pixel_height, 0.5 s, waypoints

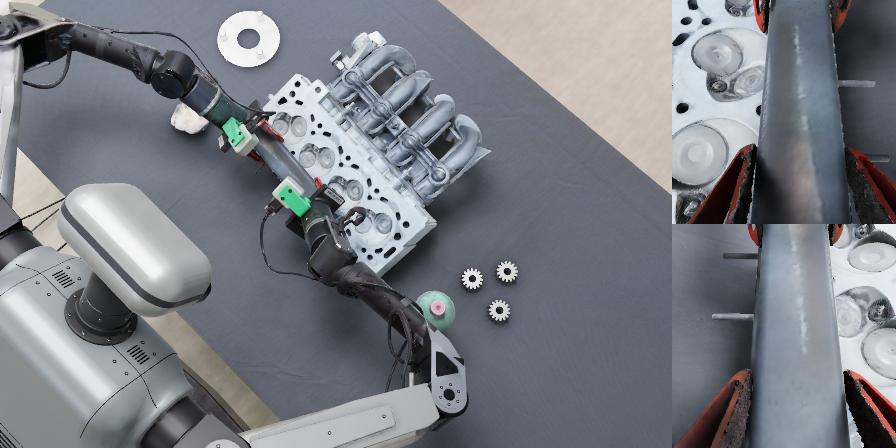R -41 1300 413, -20 65 73, 70 -43 57, 50. L -119 1300 508, 69 63 -36, -69 43 -58, 50. Camera 1424, 1 96 26, 100 -1 0

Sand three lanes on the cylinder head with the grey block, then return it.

R321209122499500500459 L278160118501500502458
